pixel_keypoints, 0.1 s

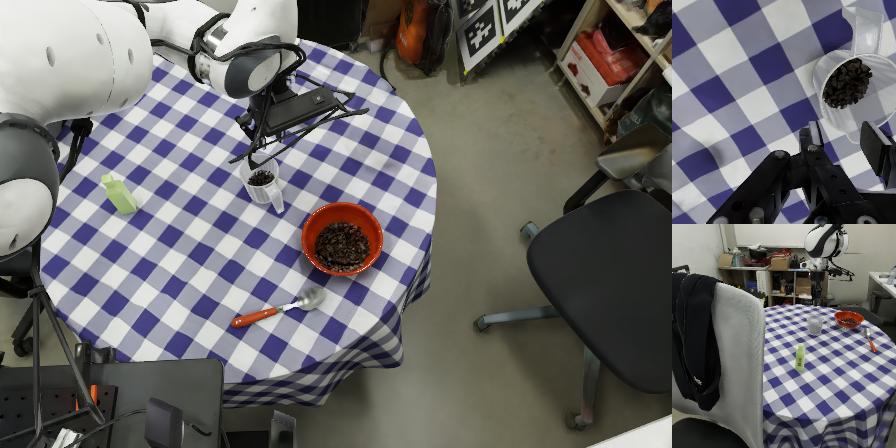R -130 -168 960, -11 49 87, -84 43 -34, 35. Camera 931, 0 -46 -89

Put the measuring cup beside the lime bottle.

R438321513453377512426393511
